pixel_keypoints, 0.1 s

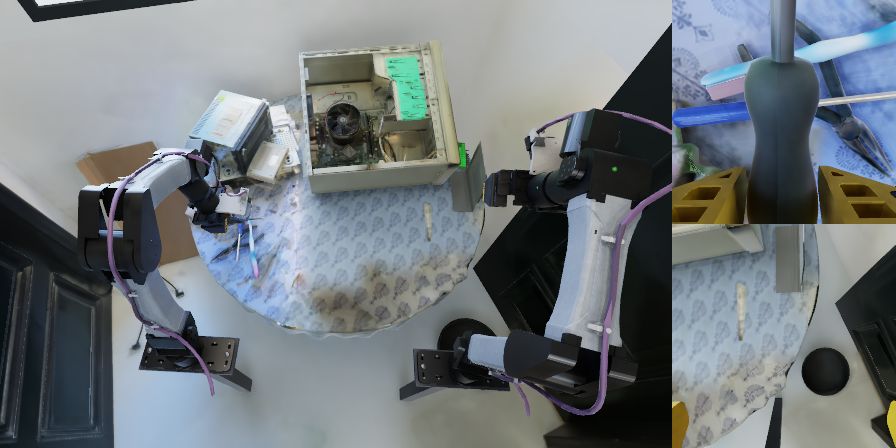R 352 -56 693, 2 1 100, 100 7 -2, 93. L -288 -5 938, 19 50 85, -5 87 -50, 32. Camera 886, 3 -50 -87

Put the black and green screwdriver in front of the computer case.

R718447500 L375460497396505505397494489
